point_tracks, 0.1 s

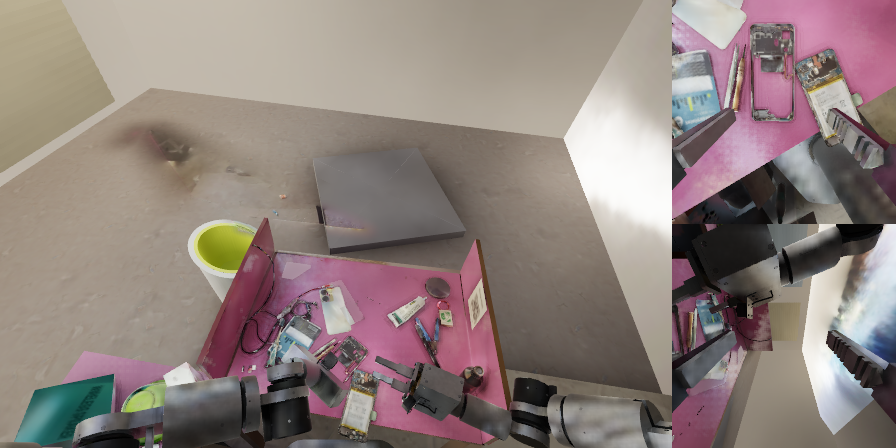R 92 304 672, -91 -30 29, -1 -69 -73, 78. L -17 383 807, 25 44 86, 75 48 -46, 78. Base. Camera 957, -1 -68 -73
0: (437.2, 394.7, 0.637)
1: (378.0, 376.7, 0.708)
2: (382.1, 360.1, 0.637)
10: (314.8, 374.5, 0.703)
11: (344.0, 389.8, 0.785)
12: (315.2, 363.0, 0.829)
base: (0.000, 0.000, 0.000)

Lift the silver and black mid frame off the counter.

0: (437.1, 394.6, 0.637)
1: (378.0, 376.6, 0.708)
2: (382.1, 360.0, 0.637)
10: (314.7, 374.6, 0.703)
11: (343.9, 389.9, 0.785)
12: (315.2, 363.0, 0.829)
base: (0.010, 0.000, 0.002)
